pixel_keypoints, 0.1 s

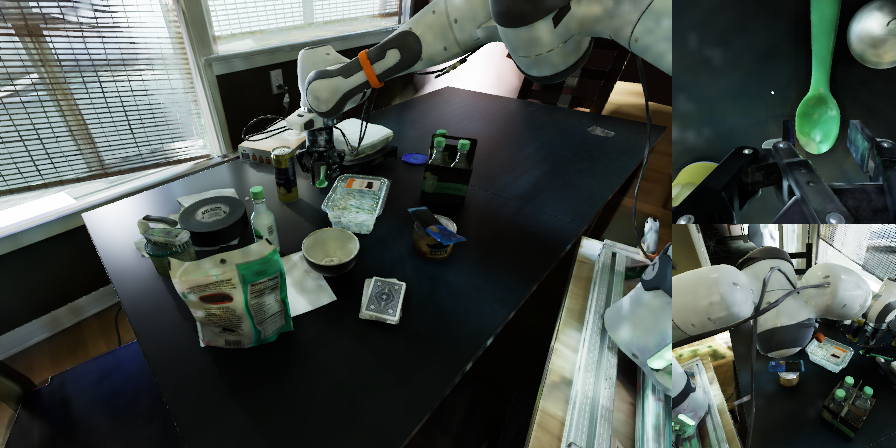R -40 -125 950, 2 83 56, 100 -1 -2, 45. Camera 480, -4 -81 -59

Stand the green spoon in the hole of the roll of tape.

R483379508473438510498437510
